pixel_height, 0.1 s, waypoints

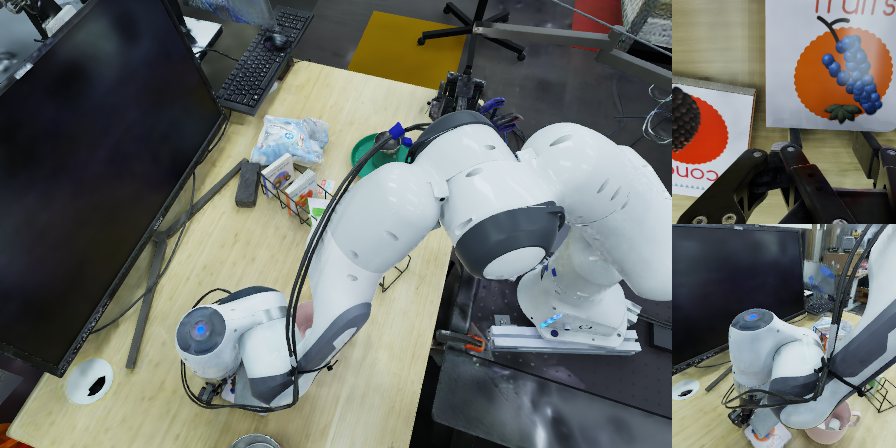R -228 960 221, -11 99 5, -35 1 -94, 44. Camera 972, 0 85 52, 100 0 0

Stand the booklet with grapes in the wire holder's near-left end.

R242377015499510500499
